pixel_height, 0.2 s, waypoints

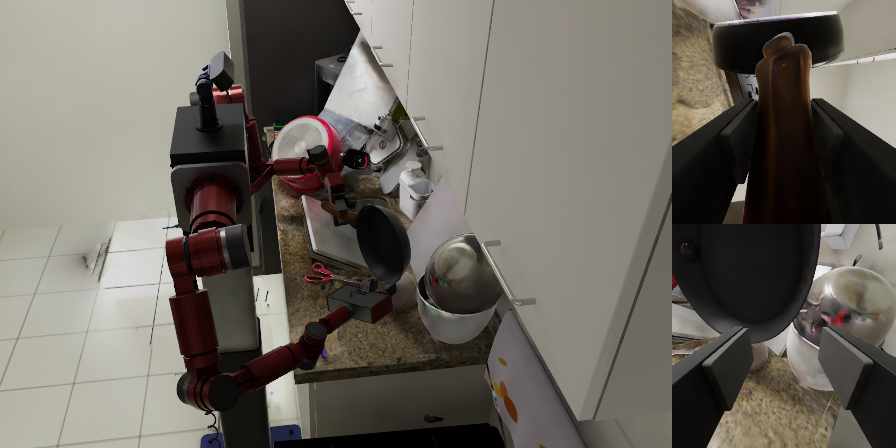R 125 1102 1311, 63 13 76, 77 -25 -60, 50. L 21 1072 1614, 17 -6 -98, -9 -99 5, 33. Camera 1459, 0 56 83, 100 0 0

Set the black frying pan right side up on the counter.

R384283369500497497500 L343215387500500500467
